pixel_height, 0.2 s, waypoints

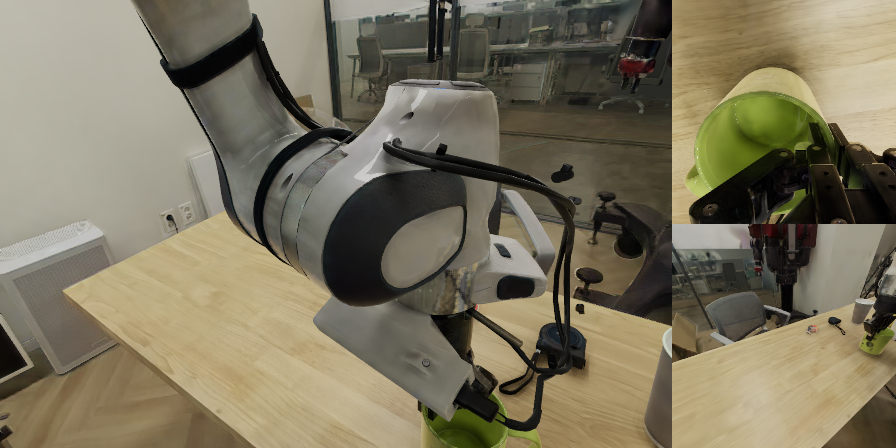R 74 385 282, 1 100 1, -70 0 72, 6. Camera 469, -4 46 89, 100 9 0

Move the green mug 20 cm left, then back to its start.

R425391107499499502494
